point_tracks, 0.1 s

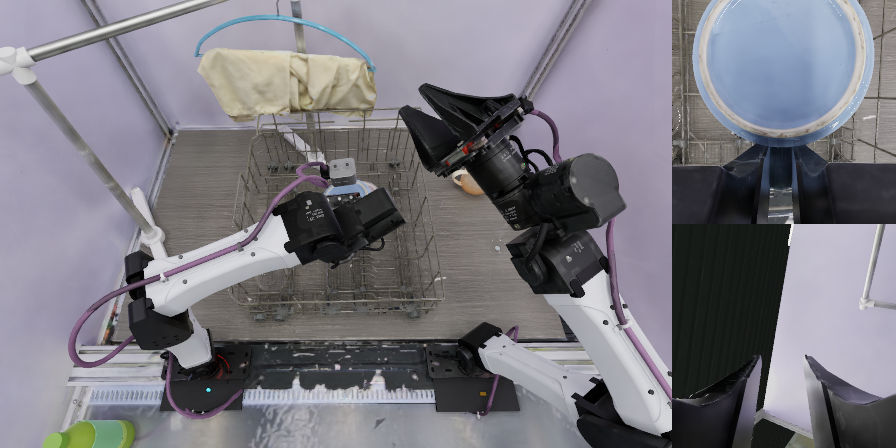R 102 -142 400, -61 -79 0, -39 30 87, 37. L 26 12 677, 10 -28 96, 99 -11 -13, 15. Camera 856, -1 -50 -87
0: (484.7, 183.6, 0.400)
1: (437.9, 87.7, 0.375)
2: (408.5, 117.2, 0.425)
10: (344.8, 251.0, 0.562)
11: (357.8, 229.0, 0.675)
12: (340.4, 230.9, 0.679)

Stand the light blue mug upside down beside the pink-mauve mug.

0: (470.0, 179.1, 0.426)
1: (422.2, 92.7, 0.421)
2: (401.2, 122.0, 0.469)
10: (363.9, 257.8, 0.580)
11: (365.0, 235.6, 0.695)
12: (355.3, 236.0, 0.696)
